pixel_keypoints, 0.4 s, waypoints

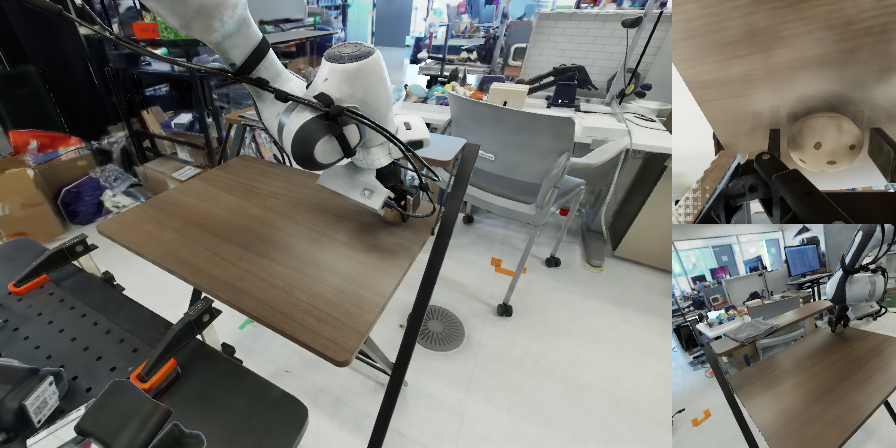R 116 -26 686, 28 58 76, -74 -37 56, 66. Camera 393, -2 -82 -57

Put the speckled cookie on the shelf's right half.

R546423505562485529551479481
